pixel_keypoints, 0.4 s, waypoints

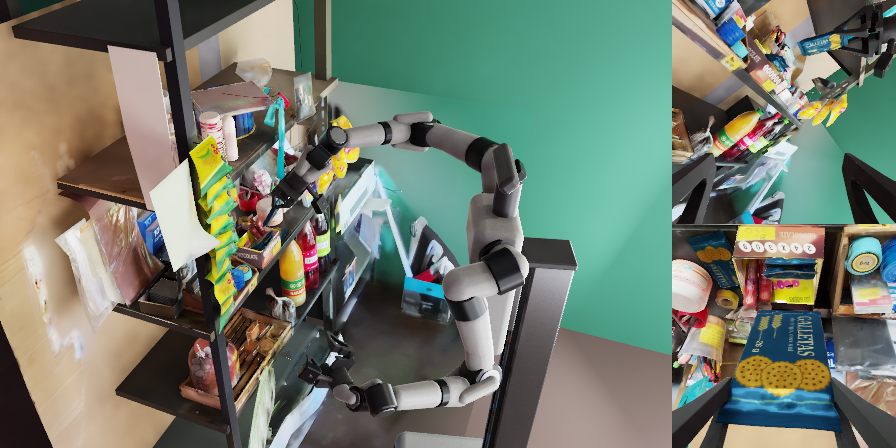R -156 -69 1797, -53 48 70, -41 58 -70, 60. L -41 308 1605, -44 -63 64, 57 -74 -35, 81. Base. Camera 1197, 0 -83 -56

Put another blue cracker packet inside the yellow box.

R448433511436452511423475517 L505739500494664501474701499 B500500500
